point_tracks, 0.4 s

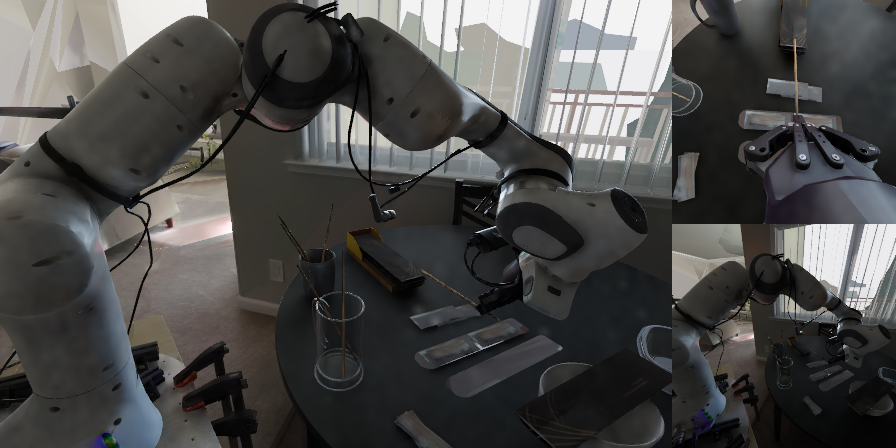R 298 168 781, -26 54 80, 88 -20 42, 4. Camera 562, 1 -92 -39
0: (522.9, 282.4, 0.685)
1: (480.1, 309.4, 0.776)
2: (488.9, 305.9, 0.787)

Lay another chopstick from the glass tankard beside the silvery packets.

0: (517.0, 291.3, 0.705)
1: (475.4, 315.5, 0.796)
2: (482.6, 312.9, 0.805)
